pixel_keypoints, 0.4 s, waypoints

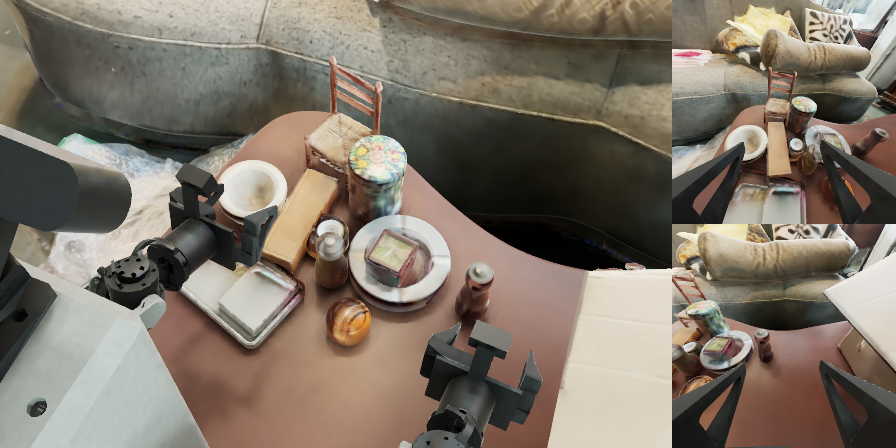R 193 150 970, 42 -51 75, 90 35 -26, 89. L -124 -30 1067, 55 -52 66, 84 37 -41, 89. Camera 1095, -2 -53 -85

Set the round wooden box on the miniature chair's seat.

R625779500 L427576479522540473460489483
